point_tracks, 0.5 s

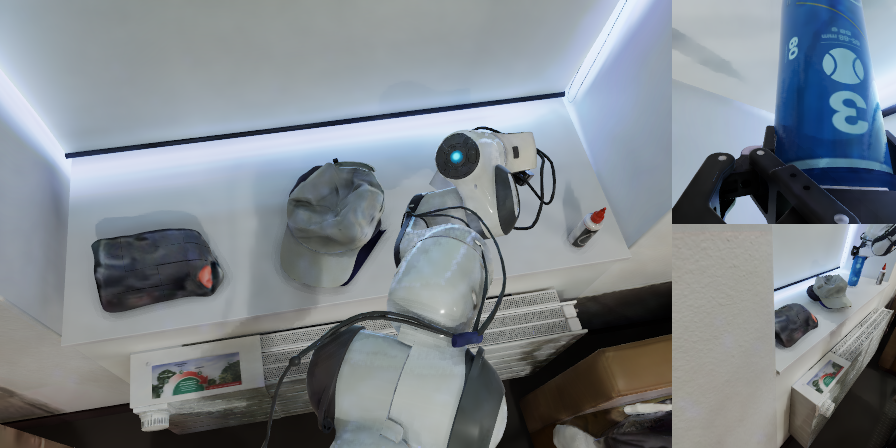R 346 -132 1160, 47 -8 88, -70 -64 32, 73. Camera 1154, 0 -46 -89
0: (492.6, 157.7, 1.055)
1: (525.0, 173.1, 1.146)
2: (488.4, 145.1, 1.175)

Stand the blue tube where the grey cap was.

0: (490.5, 155.1, 1.063)
1: (515.2, 164.6, 1.159)
2: (494.2, 148.9, 1.177)
